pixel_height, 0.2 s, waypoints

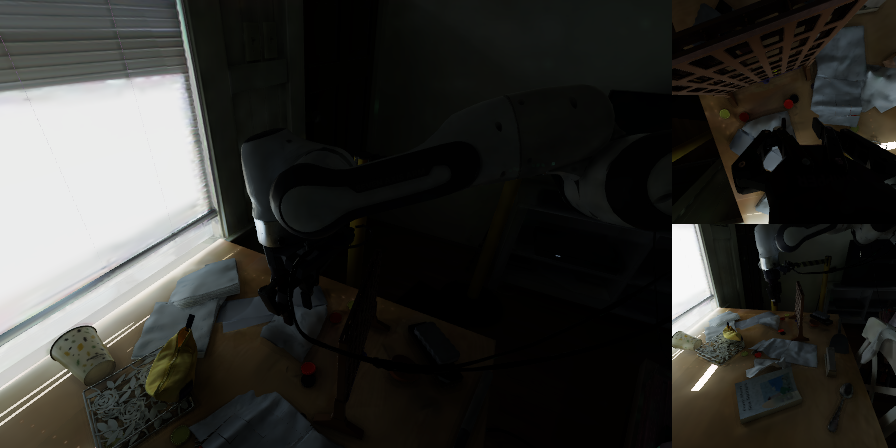R -63 491 449, 12 98 -12, -62 -2 -79, 51. Camera 668, 1 54 84, 100 -2 0

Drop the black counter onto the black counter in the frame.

R298338115482539488499
